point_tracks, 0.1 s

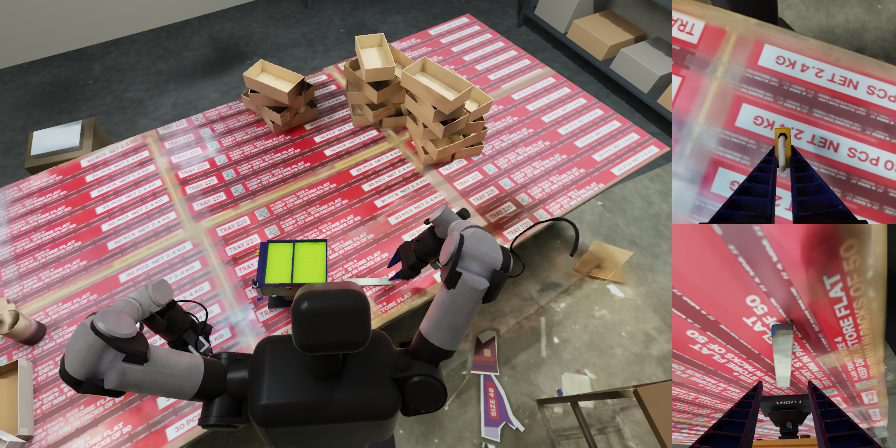R 178 160 1266, -46 53 71, 3 81 -59, 46. L -367 390 1133, 41 74 54, -64 65 -41, 14. Camera 1220, -3 -55 -83
0: (412.9, 255.6, 1.181)
1: (389.7, 264.3, 1.285)
2: (391.9, 282.2, 1.247)
10: (184.3, 334.0, 1.069)
11: (205.3, 362.8, 1.127)
12: (214.2, 353.6, 1.140)

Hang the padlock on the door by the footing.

0: (412.9, 255.7, 1.181)
1: (389.6, 264.3, 1.285)
2: (391.9, 282.2, 1.247)
10: (186.3, 325.2, 1.079)
11: (209.6, 351.7, 1.141)
12: (214.6, 346.2, 1.149)
